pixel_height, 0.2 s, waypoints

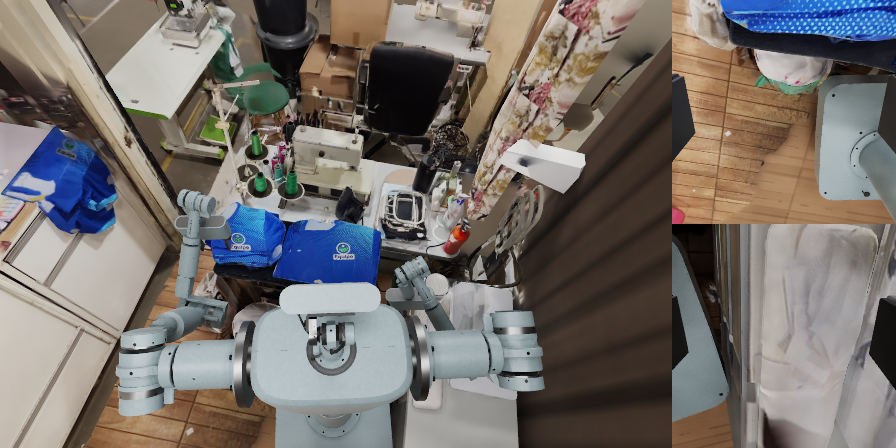R 313 1334 405, 35 93 -10, 93 -36 -10, 88. L -418 1186 604, 1 100 2, 100 -1 3, 88. Camera 1431, 1 86 51, 100 -1 0

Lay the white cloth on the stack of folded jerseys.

R417325084498501488499 L216246246500500500500
